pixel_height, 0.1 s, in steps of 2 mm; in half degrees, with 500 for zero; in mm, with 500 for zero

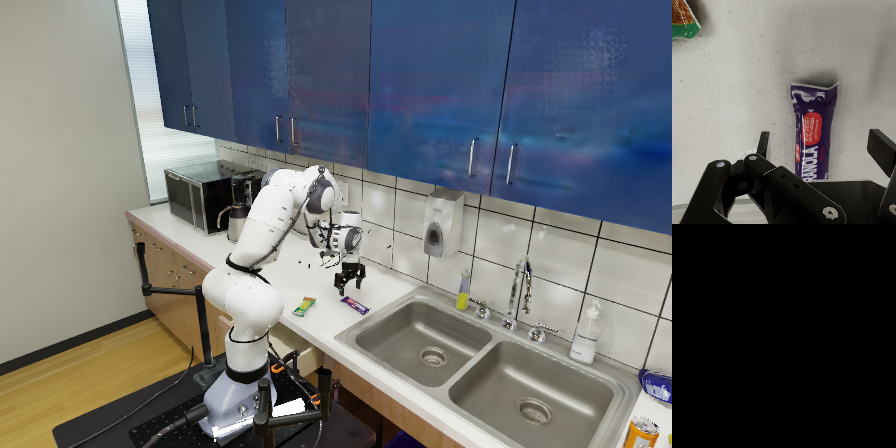R 57 838 1464, 0 100 0, 77 0 64, 85. Camera 1081, 0 35 94, 100 0 0

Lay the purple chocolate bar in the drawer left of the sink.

R350293119500500500501
